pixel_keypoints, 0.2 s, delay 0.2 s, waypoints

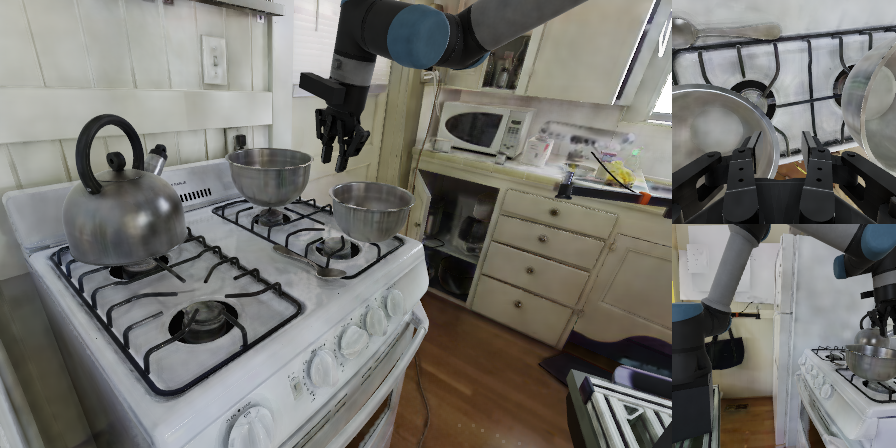R -4 -133 680, -19 81 56, -66 -53 54, 36. Camera 340, 6 -91 -41

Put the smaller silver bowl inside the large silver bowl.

R524319479521417479500398486
